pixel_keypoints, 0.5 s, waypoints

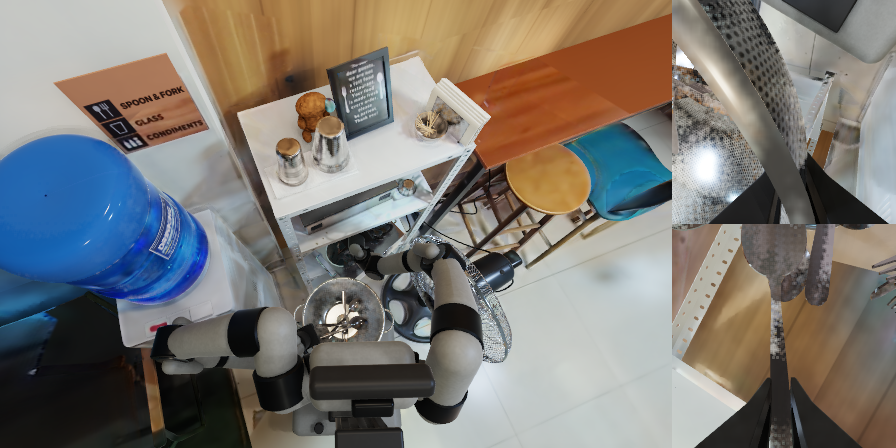R 73 -12 1237, 3 -73 68, -87 31 37, 11. L -85 372 1159, 25 5 97, -84 50 20, 12. Camera 680, 1 -36 -93

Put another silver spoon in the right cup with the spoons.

R527520536525489547520492540 L463677500473664499477660501
